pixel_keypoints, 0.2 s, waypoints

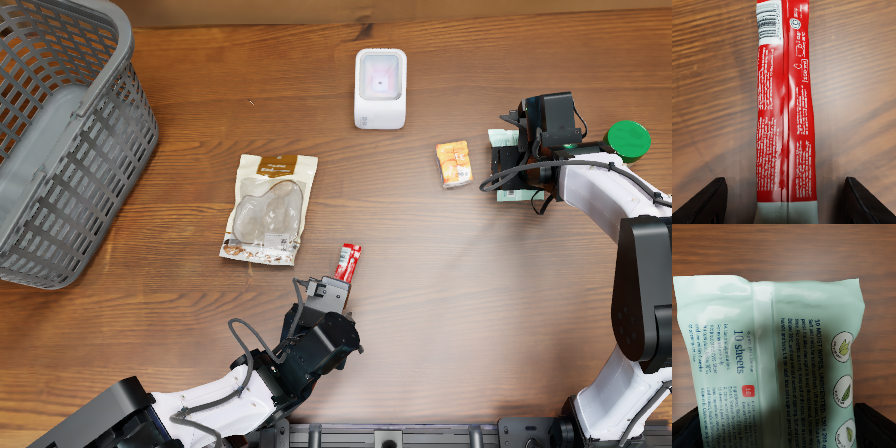R 302 -95 942, 5 -10 99, 100 -2 -5, 70. L -10 144 905, 25 -33 91, 95 28 -15, 54. Camera 915, -5 -33 -94

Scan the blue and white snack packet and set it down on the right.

R700426523654430520704427520 L472694500515643500473624499
